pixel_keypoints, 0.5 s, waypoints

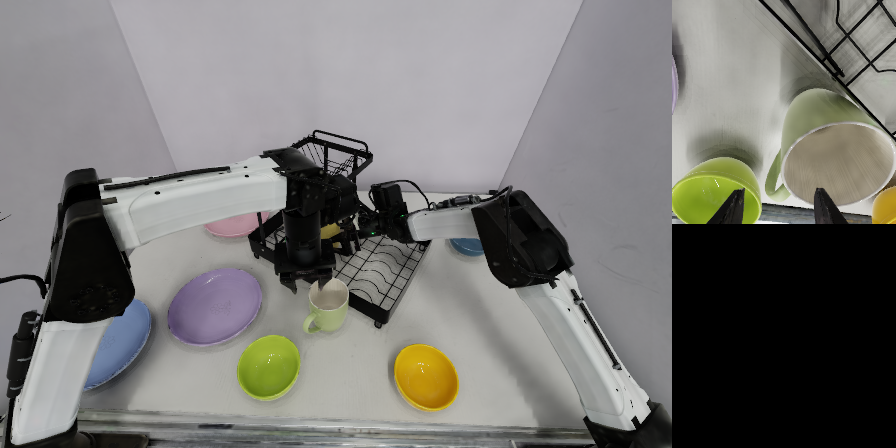R -31 28 747, -96 19 20, -3 64 -77, 81. L -56 118 561, -2 76 65, 99 -8 12, 44. Camera 591, 1 -76 -66

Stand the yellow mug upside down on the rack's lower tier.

R512519533469521511467544555 L468525500487589499457594501
